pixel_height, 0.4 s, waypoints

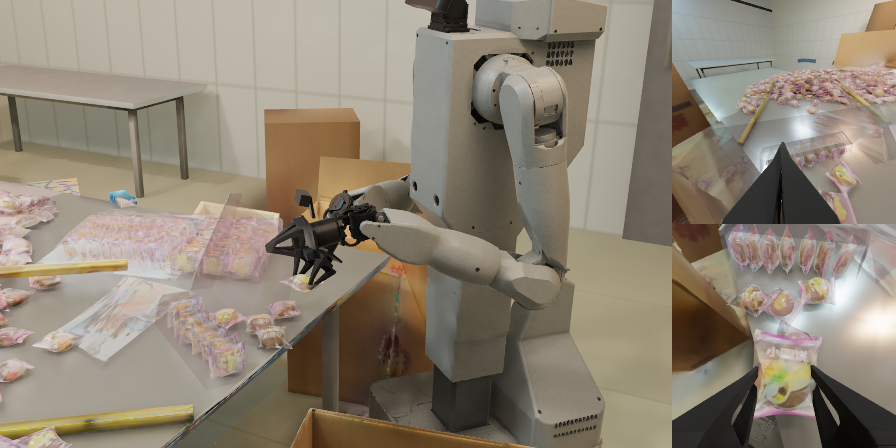R -79 791 1758, -50 73 -47, -67 2 74, 53. L -137 612 1534, -95 17 -28, -28 0 96, 0. Camera 876, 0 34 94, 100 0 0

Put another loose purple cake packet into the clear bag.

R288286090501499503497 L271246267500501500500
